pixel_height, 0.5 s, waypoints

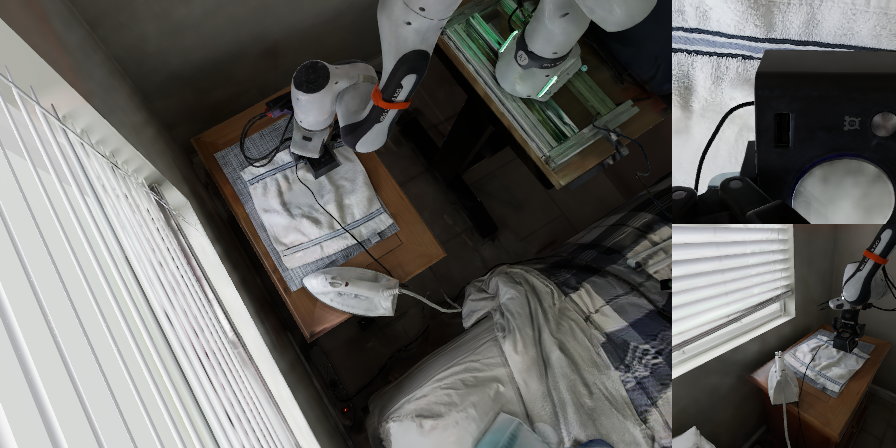R -45 1060 471, 0 100 0, 86 0 51, 77. Camera 1144, 0 97 26, 100 0 0

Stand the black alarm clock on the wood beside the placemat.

R311132087499576500461
